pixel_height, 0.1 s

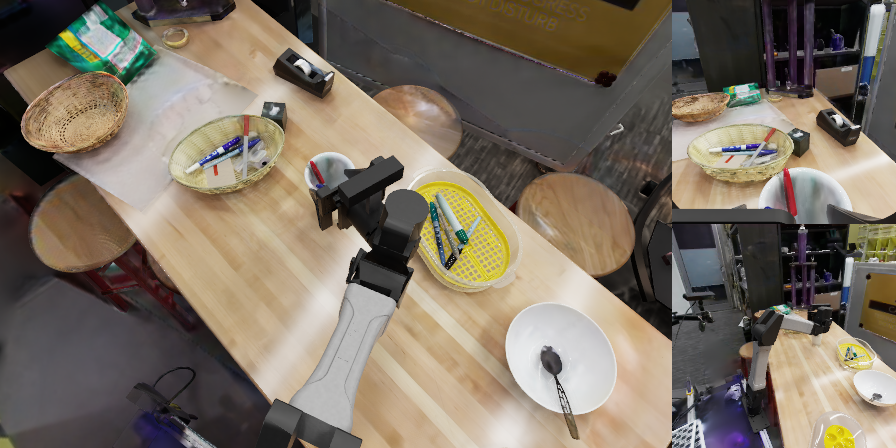R -8 636 378, -55 10 83, 84 3 55, 69. Camera 786, 0 90 43, 100 0 0

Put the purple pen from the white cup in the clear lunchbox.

R330178149502502499501
